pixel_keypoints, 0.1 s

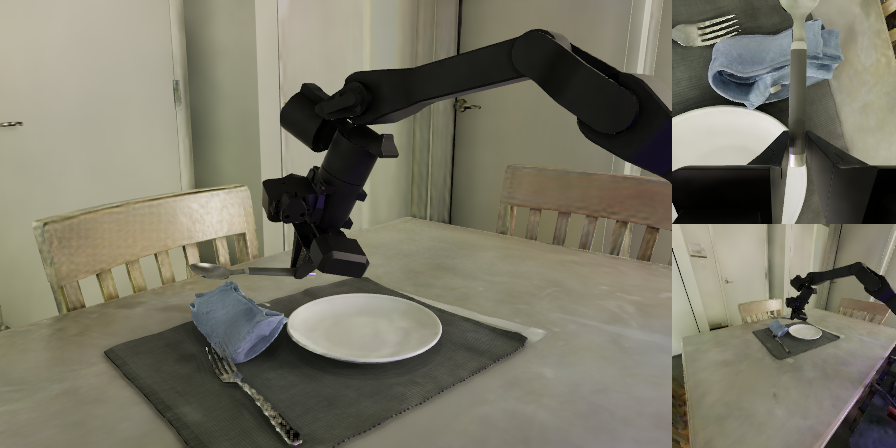R -47 57 709, -40 82 42, -32 -55 77, 11. Camera 320, 0 -97 -24

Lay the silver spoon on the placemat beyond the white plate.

R519441552483553564477538548
